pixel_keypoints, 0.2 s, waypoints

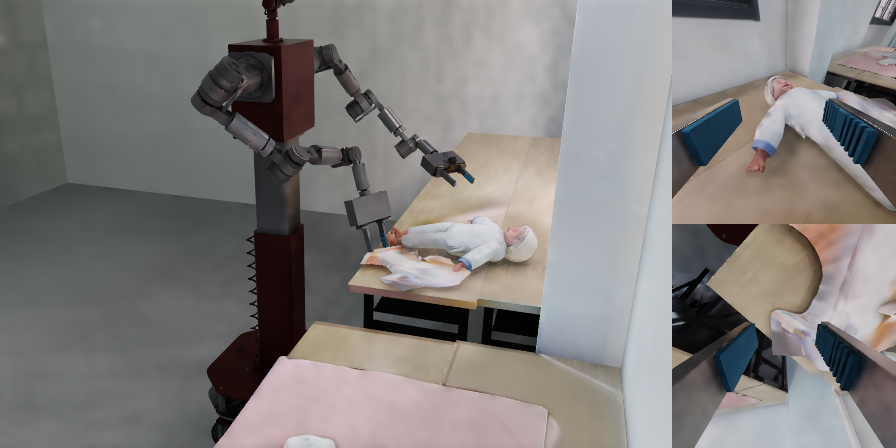R 133 69 2091, 24 97 7, 79 -24 57, 52. L 462 -157 2400, 47 58 -66, -87 17 -46, 74. Base. Camera 888, 0 -94 -34

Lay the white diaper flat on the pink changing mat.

R531481498533539496548532493 L606410500615439500635433500 B500500500
